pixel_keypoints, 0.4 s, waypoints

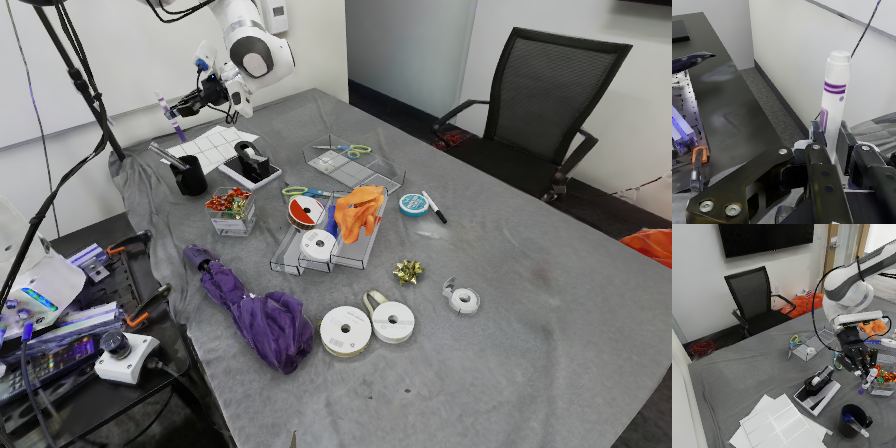R -426 -288 892, -92 37 14, -14 -64 76, 14. Camera 629, -6 -73 -68

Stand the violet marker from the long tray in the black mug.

R368331525327361533330356521
